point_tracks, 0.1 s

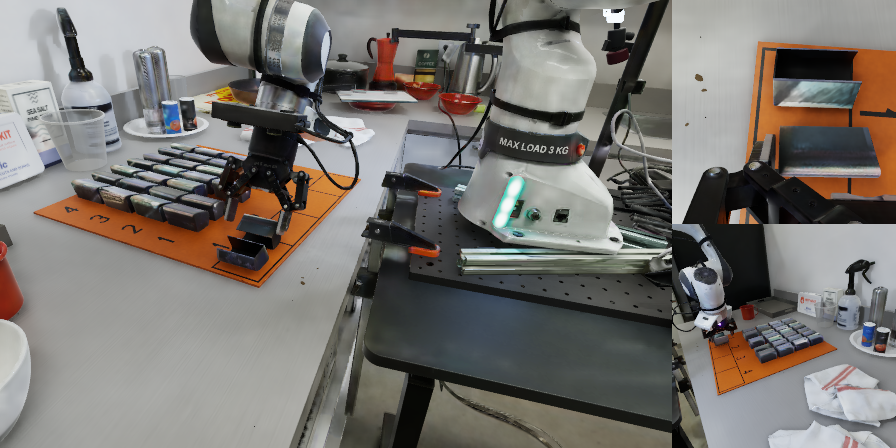R -132 7 615, -24 97 0, -94 -23 26, 88. Camera 350, 5 -87 -50
0: (271.4, 155.3, 0.615)
1: (284.0, 236.4, 0.601)
2: (224.4, 220.6, 0.629)

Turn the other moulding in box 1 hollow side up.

0: (267.8, 152.5, 0.588)
1: (288.4, 235.8, 0.600)
2: (230.2, 219.7, 0.633)
